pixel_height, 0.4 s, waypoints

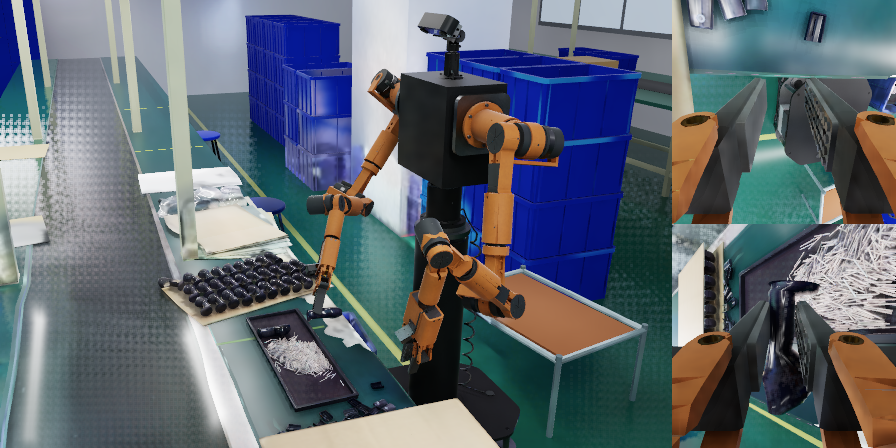R -48 802 1562, -17 62 -76, -22 73 65, 16. L 165 819 1338, -12 93 34, -42 -36 83, 26. Camera 915, 0 34 94, 100 0 0

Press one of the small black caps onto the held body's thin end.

R317310113500500500484 L409383073461507487502
